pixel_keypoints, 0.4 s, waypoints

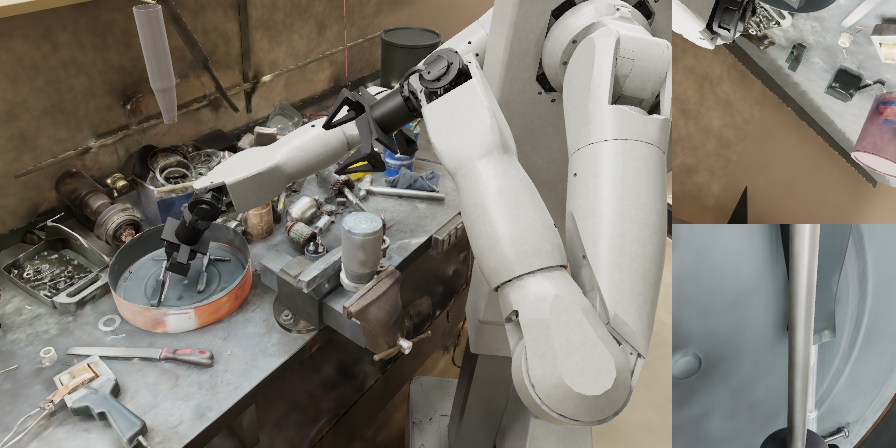R -370 80 1194, -50 62 60, -87 -36 -35, 22. L -1 -127 860, -79 42 45, 21 87 -45, 89. Camera 833, 0 -81 -59

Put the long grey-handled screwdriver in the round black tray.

R358516510345566505336561511
